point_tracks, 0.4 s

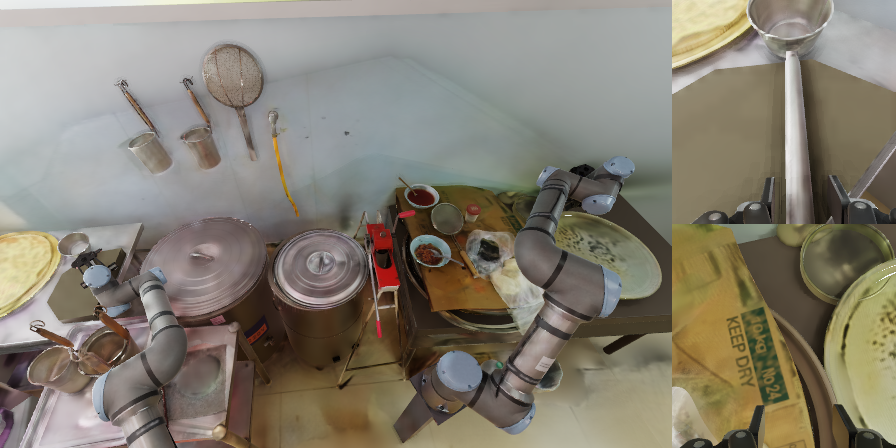R 925 -69 1281, 5 37 93, 99 12 -11, 50. L -1005 217 1330, -57 12 81, 63 -57 53, 40. Camera 1198, 0 -67 -74
0: (580.3, 193.9, 1.170)
1: (551.6, 206.3, 1.285)
2: (569.7, 208.4, 1.277)
10: (99.5, 275.2, 1.232)
11: (107.9, 270.3, 1.346)
12: (93.5, 279.5, 1.314)

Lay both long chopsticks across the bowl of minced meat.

0: (632.1, 208.6, 1.107)
1: (597.8, 219.2, 1.227)
2: (621.8, 225.3, 1.205)
10: (99.2, 274.9, 1.231)
11: (107.7, 269.9, 1.344)
12: (93.3, 279.1, 1.313)
